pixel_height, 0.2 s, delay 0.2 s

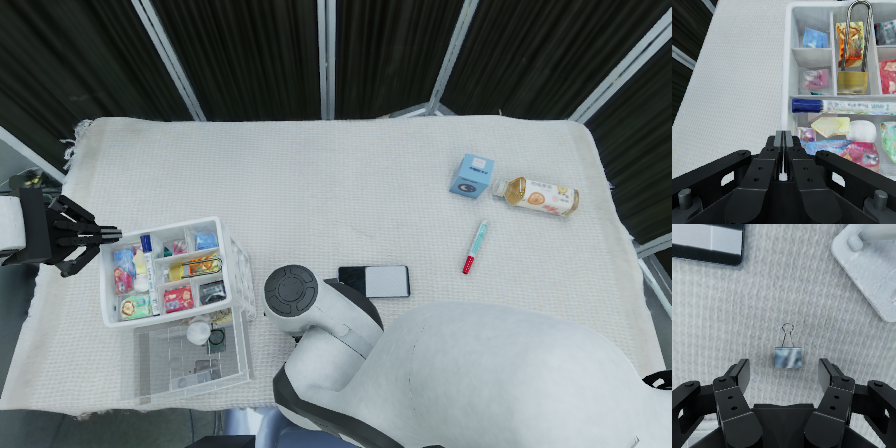R -69 793 90, -5 100 0, 16 1 -99, 61. L -379 588 207, 42 85 33, 23 25 -94, 1. Camera 851, 1 93 36, 100 -1 0

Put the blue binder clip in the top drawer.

R298326028498498504501 L110238259499500499499
